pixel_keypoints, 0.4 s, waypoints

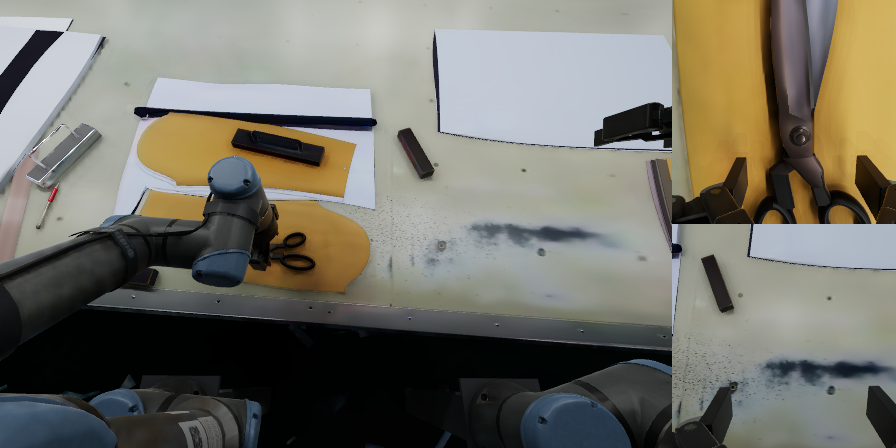R 400 -114 448, 2 -2 100, 100 3 -1, 87. L -157 59 787, 0 43 90, 14 -90 42, 74. Camera 759, 0 -43 -90

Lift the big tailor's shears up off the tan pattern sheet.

L425507508437529491433548523
